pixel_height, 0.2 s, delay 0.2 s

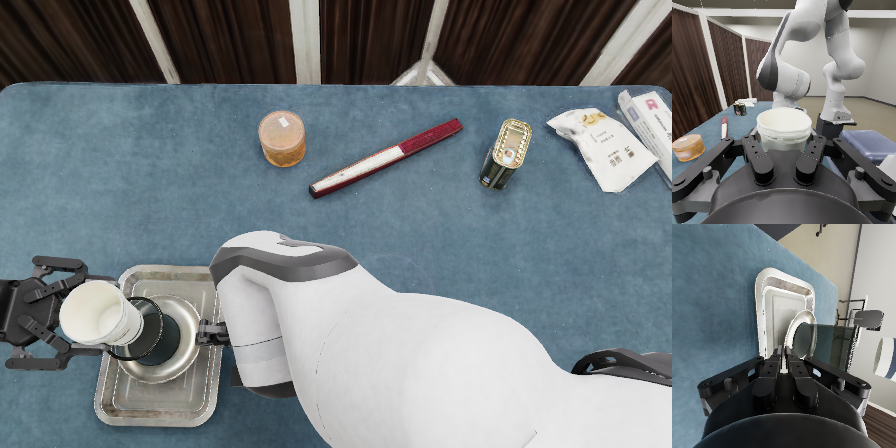R -197 792 123, -75 67 2, -66 -75 2, 5. L -286 617 124, 99 14 -2, -2 0 -100, 68. Camera 848, 1 93 37, 100 -1 0

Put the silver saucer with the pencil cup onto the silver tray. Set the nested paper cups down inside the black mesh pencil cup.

R204340042500498487495 L103315230500500500501
